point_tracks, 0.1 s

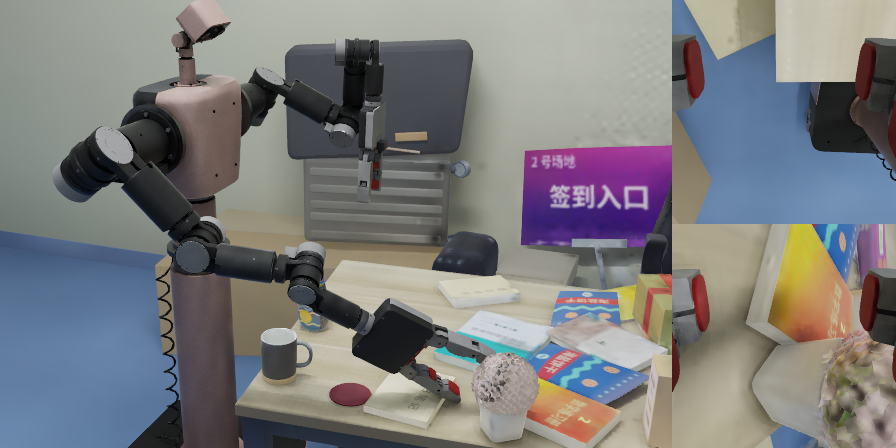R 288 321 1645, 85 45 27, 52 -68 -52, 106. L 98 -89 2311, -3 94 34, -33 32 -89, 106. Camera 931, 0 -94 -34
0: (426.7, 353.9, 1.612)
1: (455.6, 394.1, 1.677)
2: (492.5, 359.5, 1.612)
10: (371.1, 154.3, 2.270)
11: (362.9, 200.0, 2.255)
12: (375.5, 187.9, 2.367)

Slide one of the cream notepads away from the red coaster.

0: (425.7, 353.4, 1.613)
1: (454.6, 393.3, 1.679)
2: (491.5, 358.9, 1.613)
